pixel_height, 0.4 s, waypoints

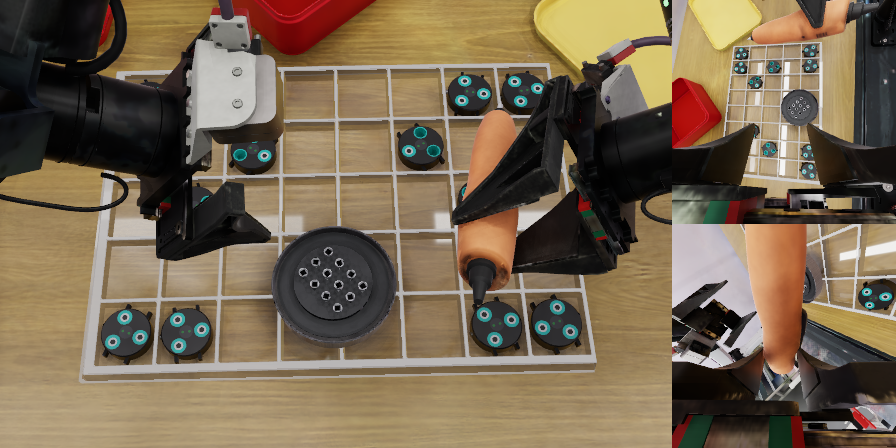R 101 517 238, -81 59 3, 53 75 -40, 50. L -66 517 283, 82 55 11, 6 11 -99, 84. Camera 698, -1 90 43, 100 2 0

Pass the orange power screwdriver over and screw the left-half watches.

R407185222503498538459 L260153204532521484501
